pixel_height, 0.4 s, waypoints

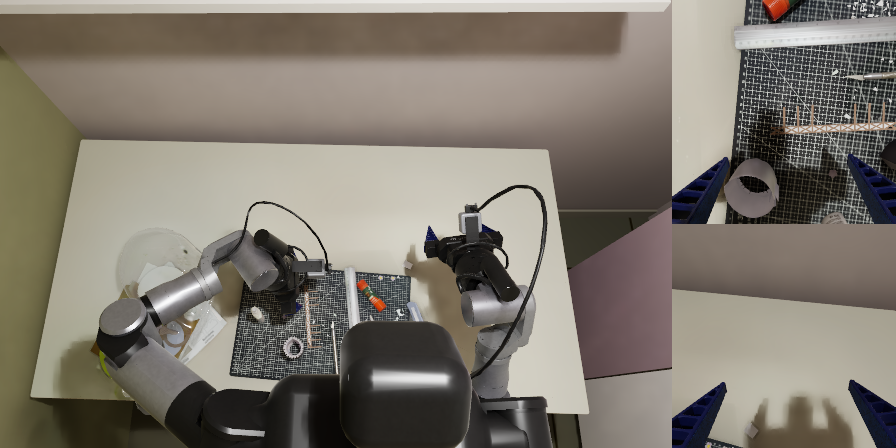R 260 1109 401, -13 56 81, 99 2 15, 103. L -102 1264 297, 34 94 2, 7 0 -100, 101. Camera 1354, -1 94 34, 100 1 0

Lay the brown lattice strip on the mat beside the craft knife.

L298283099501500500502
